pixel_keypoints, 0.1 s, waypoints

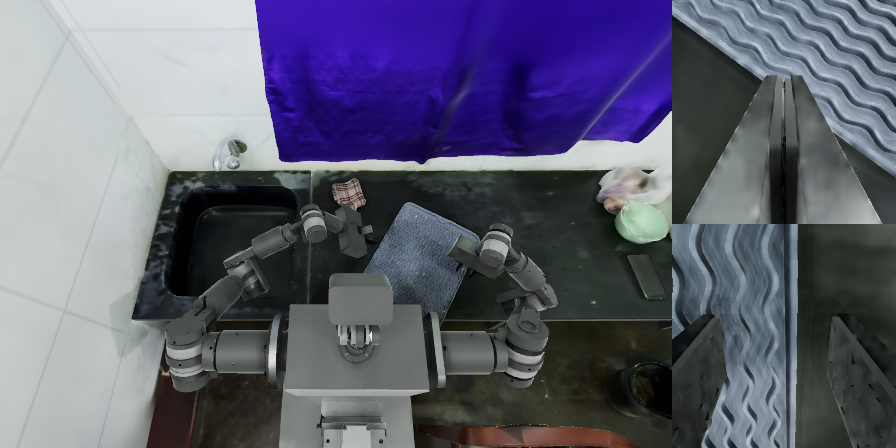R 437 156 1237, 0 45 89, 85 47 -24, 36. L 128 62 1278, 68 32 66, 11 85 -52, 0. Camera 1208, -1 -46 -89

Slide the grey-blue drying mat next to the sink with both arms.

R640549500621564499635574501 L526517508550534504549527504
